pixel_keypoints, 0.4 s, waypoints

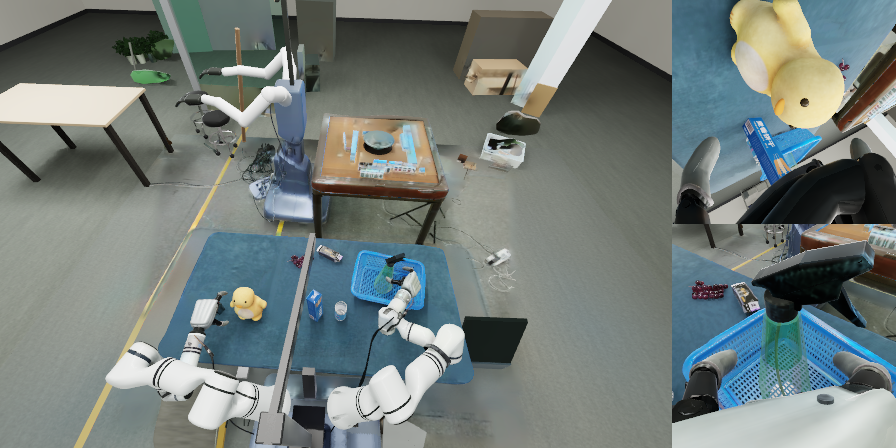R 269 225 1217, -48 -26 84, 84 -40 36, 85, tips -1 77 139, -12 148 155, -14 80 84, -31 80 76, -48 86 70. L -451 343 1112, 58 7 81, -12 -98 17, 101, tips 20 64 143, 30 158 144, 27 79 93, 41 82 81, 57 89 63. Camera 1304, 2 -64 -77

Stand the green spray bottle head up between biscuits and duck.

R572587528546576528562563524t500500500i500500500 L361634500390601501391650499t500501500i500499500
